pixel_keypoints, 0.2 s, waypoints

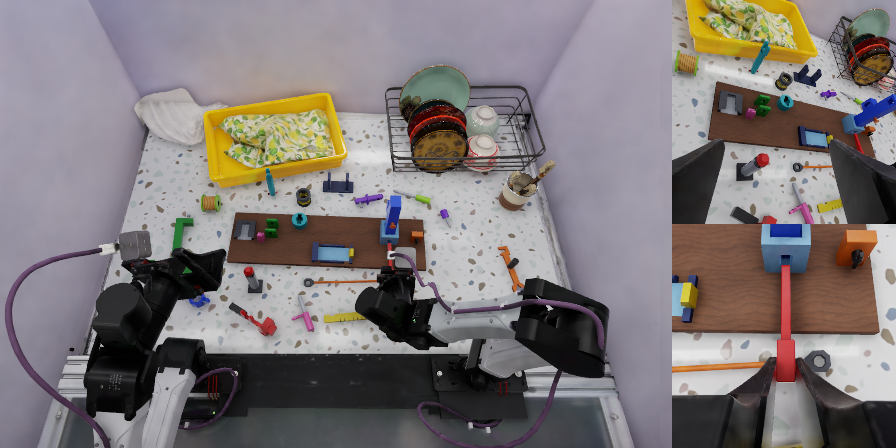R 129 125 987, 3 -58 81, 100 3 -2, 14. L -251 58 777, 19 -75 64, 88 -15 -44, 85. Camera 966, 1 -49 -87

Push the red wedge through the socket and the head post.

R558633501550576500559576501 L337632500386542500345552500
